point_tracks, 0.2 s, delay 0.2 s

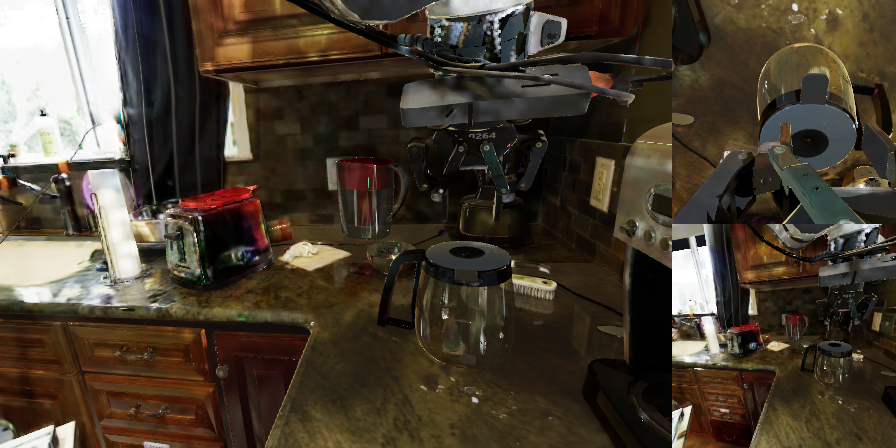R 165 -16 438, 17 83 54, -94 -2 33, 55. Camera 371, -6 -96 -28
0: (474.4, 114.0, 0.373)
1: (504.1, 211.4, 0.425)
2: (438.5, 210.8, 0.450)

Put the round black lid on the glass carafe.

0: (473.3, 110.1, 0.370)
1: (502.7, 211.4, 0.418)
2: (436.5, 209.9, 0.443)
